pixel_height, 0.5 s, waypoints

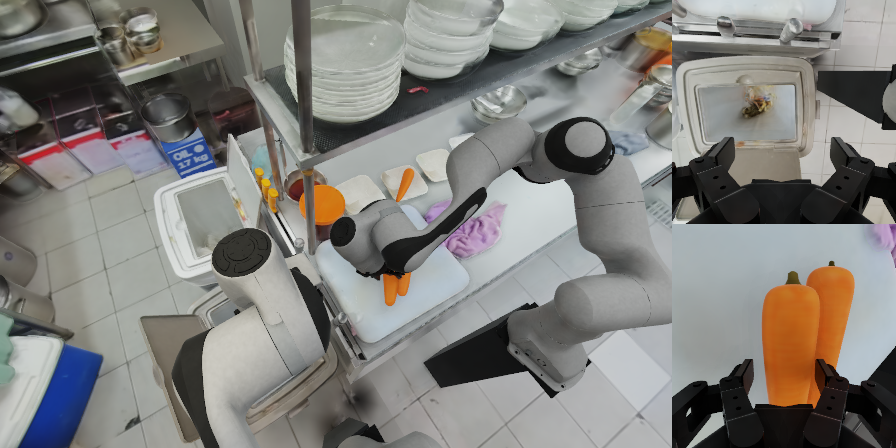R 175 883 349, 46 89 4, 89 -45 -11, 56. L -99 650 155, 1 100 -1, 54 -1 -84, 85. Camera 946, 2 86 51, 100 -2 0

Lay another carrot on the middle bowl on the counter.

R387276063501500499456
